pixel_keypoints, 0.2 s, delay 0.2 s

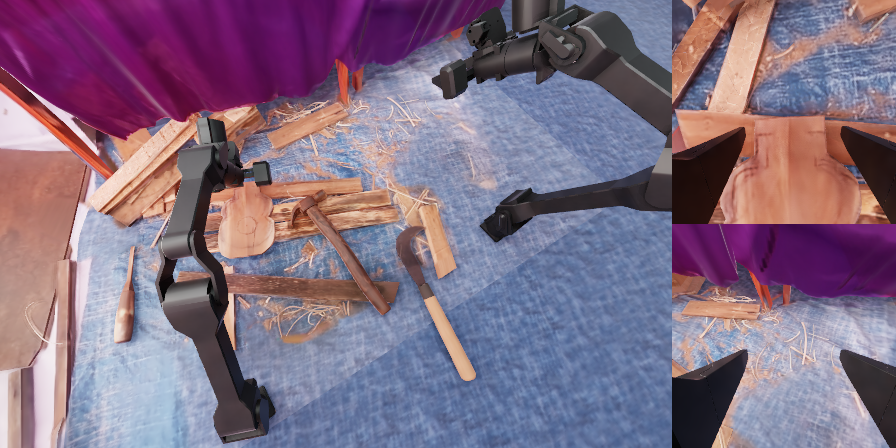R 266 -353 563, -42 -35 84, 82 -54 18, 86. L -269 -121 704, -6 -2 100, 99 -15 6, 86. Camera 666, 0 -36 -93

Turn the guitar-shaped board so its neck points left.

R664257500597288500630260500 L394432523427438519392446519
